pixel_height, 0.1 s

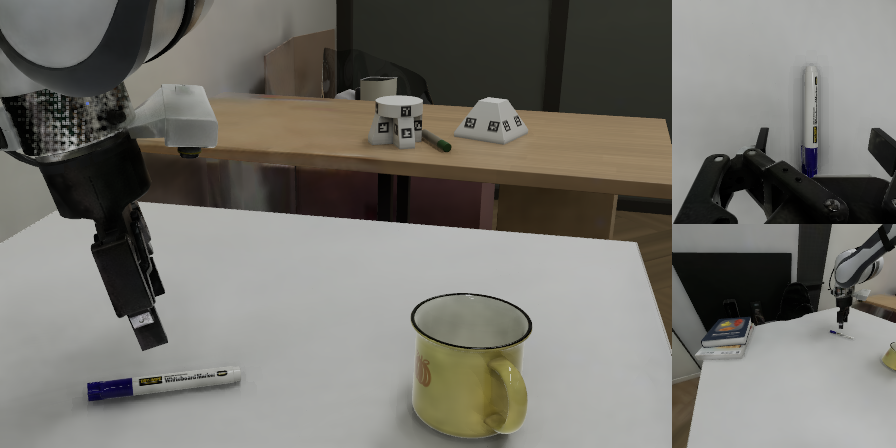R -153 313 597, 24 97 6, 23 0 -97, 88. Camera 381, 0 35 94, 100 0 0

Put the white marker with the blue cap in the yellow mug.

R153325065500500500501
